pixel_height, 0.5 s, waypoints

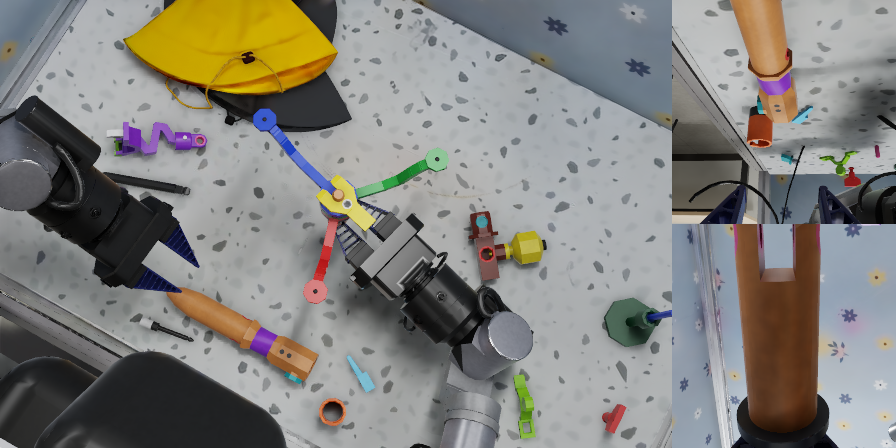R -2 1145 242, -72 0 70, -70 0 -72, 22. L -202 1138 144, 52 77 -36, 55 1 83, 39. Camera 1317, 0 98 18, 100 0 0

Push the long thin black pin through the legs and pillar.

R334204172500500500478 L121314061514475521501
